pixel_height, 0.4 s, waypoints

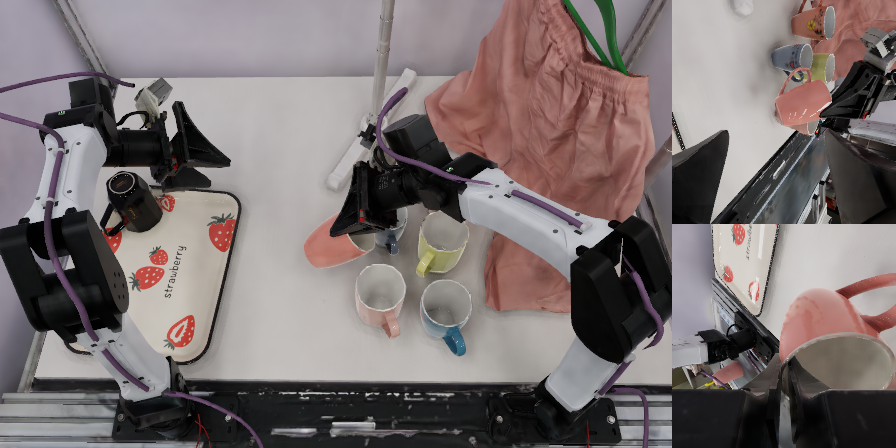R -18 778 439, -77 62 14, 64 75 17, 6. L -224 741 530, 80 49 34, 56 -82 -13, 83. Camera 948, -2 87 50, 100 3 0

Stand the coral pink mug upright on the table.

R325234147511485459494 L155173178491509556500
